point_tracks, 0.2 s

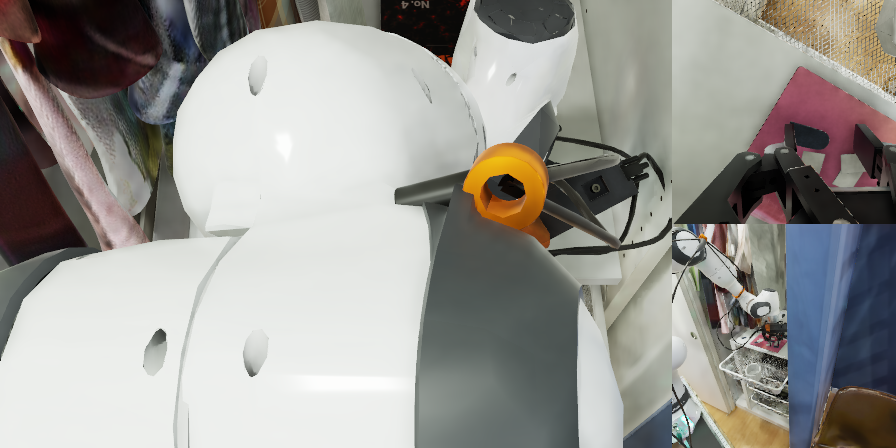R 138 1 924, 2 44 90, -88 43 -19, 47. Camera 869, -2 -44 -90
0: (485.1, 168.1, 0.816)
1: (497.6, 211.2, 0.930)
2: (441.9, 239.5, 0.918)

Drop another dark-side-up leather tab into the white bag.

0: (486.5, 163.7, 0.811)
1: (496.0, 216.8, 0.921)
2: (446.9, 227.9, 0.917)
